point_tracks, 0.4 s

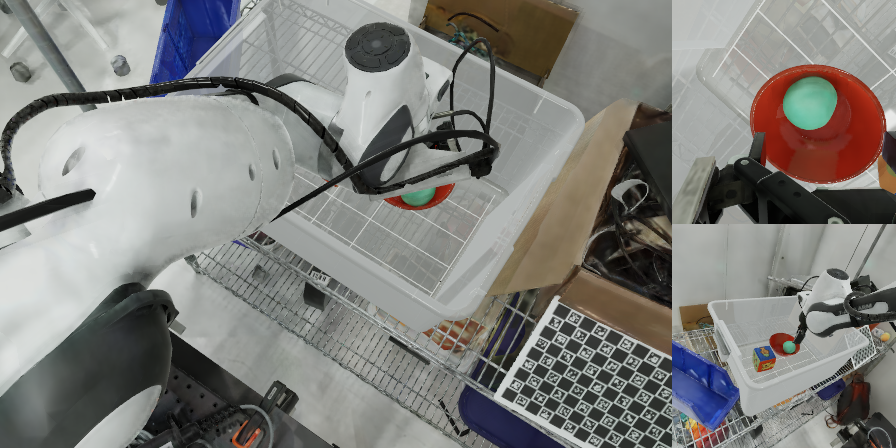R 126 -92 876, 24 27 93, -96 22 19, 88. Camera 903, 0 -41 -91
0: (403.5, 136.8, 0.765)
1: (445.6, 159.9, 0.866)
2: (380.5, 175.5, 0.886)

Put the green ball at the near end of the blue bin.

0: (405.7, 149.3, 0.813)
1: (442.4, 170.8, 0.916)
2: (386.2, 183.2, 0.935)
